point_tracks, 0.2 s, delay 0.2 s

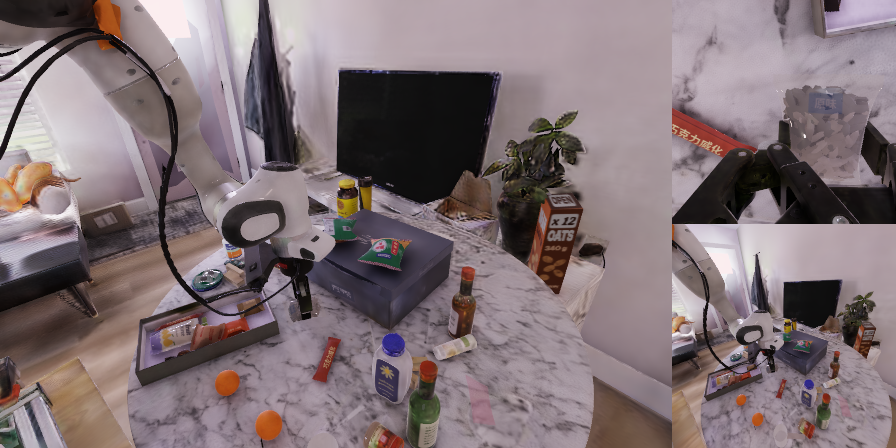R -75 194 763, 8 87 48, -26 -45 85, 54. Camera 588, -6 -88 -47
0: (296.8, 265.4, 0.705)
1: (306.8, 318.1, 0.732)
2: (301.2, 297.0, 0.795)

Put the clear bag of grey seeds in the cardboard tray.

0: (237.8, 237.4, 0.690)
1: (249.4, 287.0, 0.733)
2: (247.4, 278.5, 0.761)
